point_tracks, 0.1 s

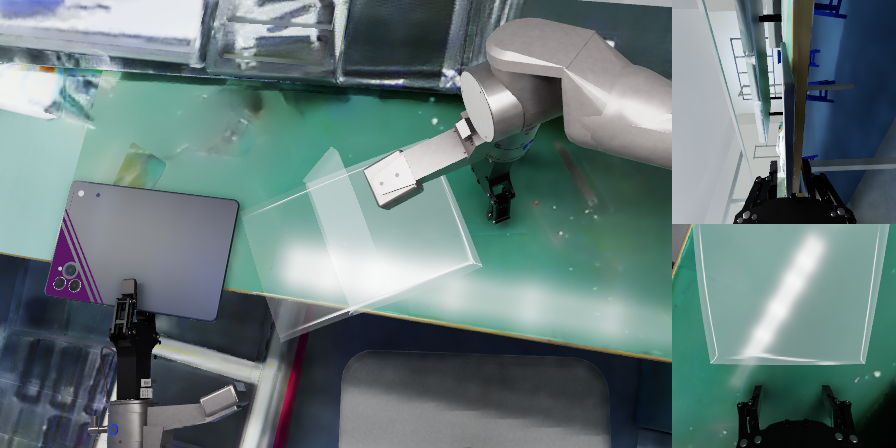R 176 -49 853, 8 27 96, -33 -90 28, 70. L -259 87 914, -5 -97 24, 19 23 95, 29. Camera 850, -18 -23 -96
0: (495.0, 146.5, 0.738)
1: (496.5, 217.2, 0.840)
2: (467.4, 151.2, 0.866)
10: (133.8, 385.9, 0.885)
11: (144.5, 293.5, 0.938)
12: (127.0, 288.2, 0.891)

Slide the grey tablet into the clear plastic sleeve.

0: (495.0, 146.6, 0.738)
1: (496.6, 217.3, 0.841)
2: (467.4, 151.2, 0.866)
10: (100.9, 380.9, 0.894)
11: (126.9, 289.8, 0.943)
12: (108.9, 284.2, 0.895)
